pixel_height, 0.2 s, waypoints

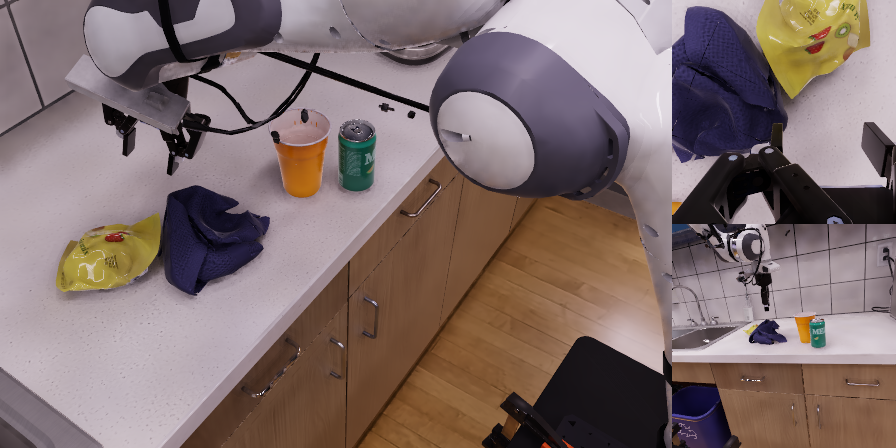R -246 614 739, -24 97 3, -92 -24 31, 61. Camera 949, 0 71 71, 100 0 0

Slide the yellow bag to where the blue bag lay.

R127167321511488488499
